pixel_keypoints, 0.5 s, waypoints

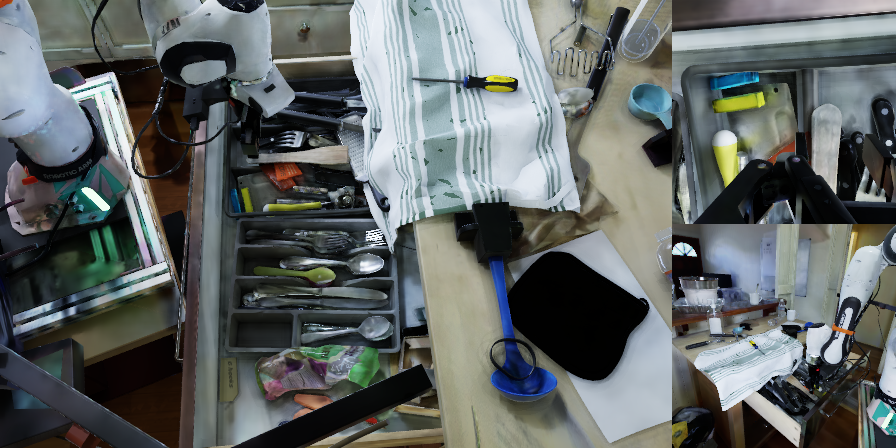R -161 -157 1093, -7 50 87, 1 -87 50, 46. Camera 808, 0 -46 -89

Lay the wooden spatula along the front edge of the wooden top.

R417342538419419536421383533
